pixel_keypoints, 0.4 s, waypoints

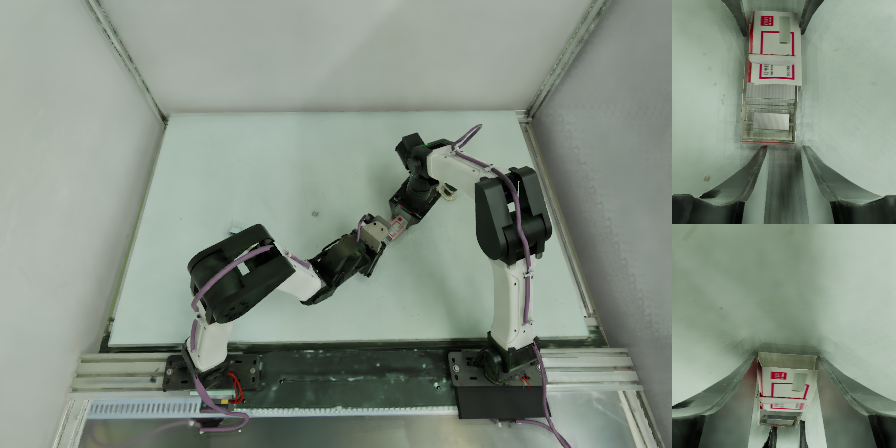R 178 -15 979, 1 42 91, 76 59 -28, 42. L 101 64 932, 64 -37 67, 72 60 -36, 23. Camera 867, -1 -48 -88

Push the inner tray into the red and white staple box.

R574463503558487501575504504 L506567502543543501530527501
